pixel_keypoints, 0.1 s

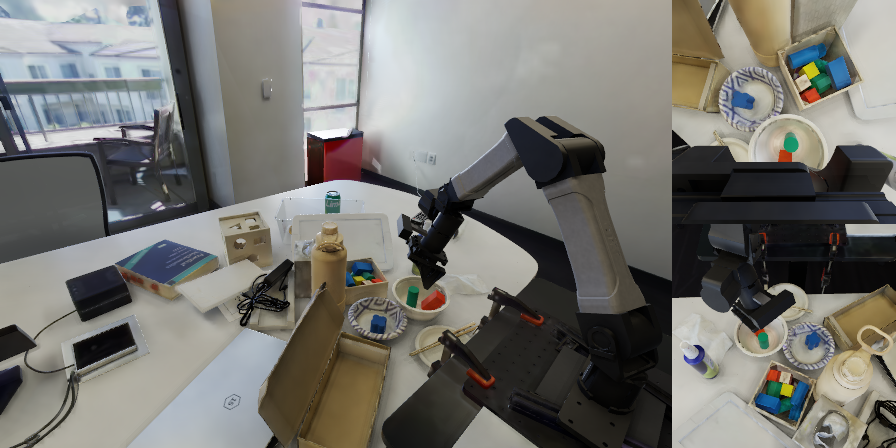R 241 148 862, -41 80 43, 13 -42 90, 49. Camera 637, 3 -88 -47

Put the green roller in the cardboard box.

R616527505592591506589566512
